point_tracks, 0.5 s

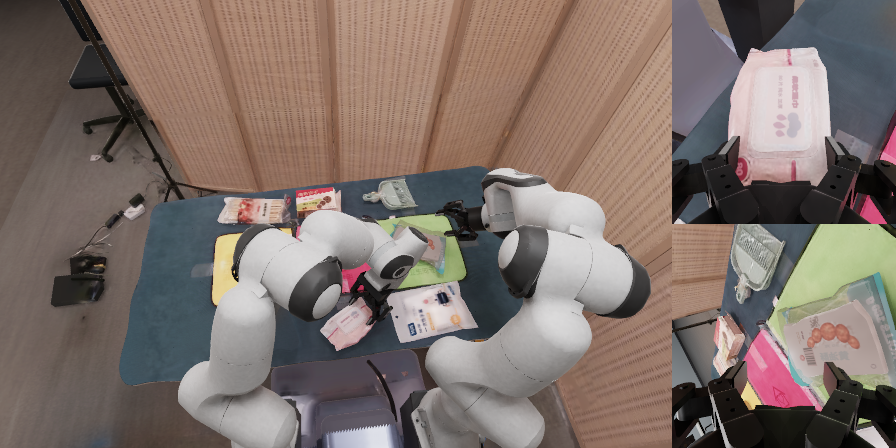R 353 -2 1232, -64 11 76, 47 83 28, 68. L 78 277 1175, -45 76 47, -63 -64 43, 72. Camera 1182, -1 -57 -82
0: (477.5, 219.0, 1.141)
1: (438.2, 212.1, 1.220)
2: (448.7, 234.5, 1.244)
10: (380.1, 286.4, 1.119)
11: (351.3, 301.8, 1.195)
12: (370.6, 323.6, 1.155)

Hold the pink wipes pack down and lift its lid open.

0: (477.6, 219.0, 1.141)
1: (438.2, 212.2, 1.219)
2: (448.9, 234.6, 1.244)
10: (362.3, 267.4, 1.135)
11: (344.9, 296.7, 1.187)
12: (359.9, 303.1, 1.174)
